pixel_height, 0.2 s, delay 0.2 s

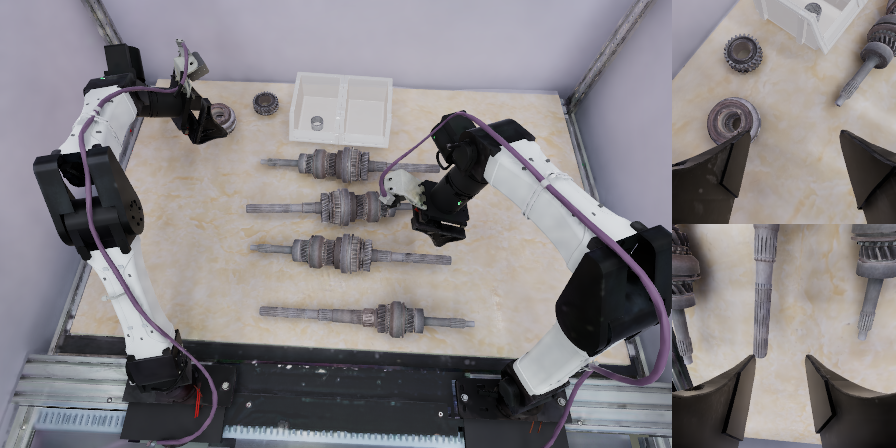R 192 708 357, -33 94 -7, 1 8 100, 50. L -269 700 629, 72 51 46, 55 -3 -83, 90. Camera 840, 0 89 46, 100 0 0

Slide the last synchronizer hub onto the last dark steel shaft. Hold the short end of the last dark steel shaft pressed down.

R457270125488511480500 L204107141504496498501
